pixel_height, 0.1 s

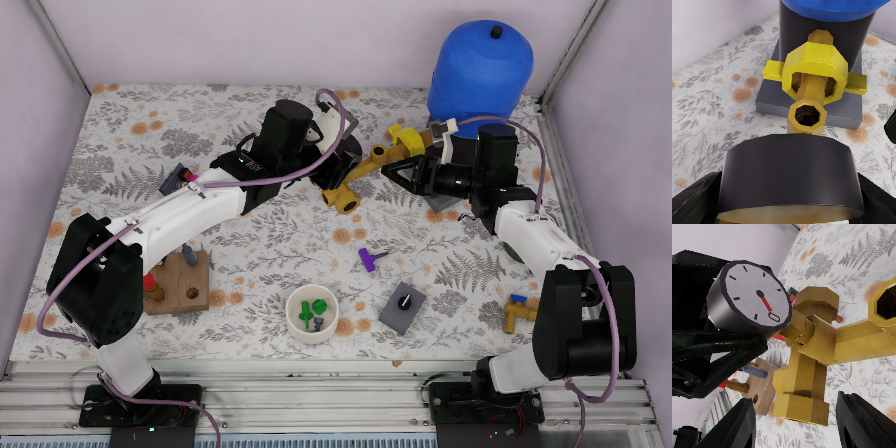R 130 730 523, -89 28 36, 43 77 47, 38. L 44 719 558, 65 49 58, 67 -2 -74, 59. Camera 956, 3 87 49, 100 -4 0

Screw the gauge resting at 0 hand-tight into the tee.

R393171226500500500501 L345151237500501501499
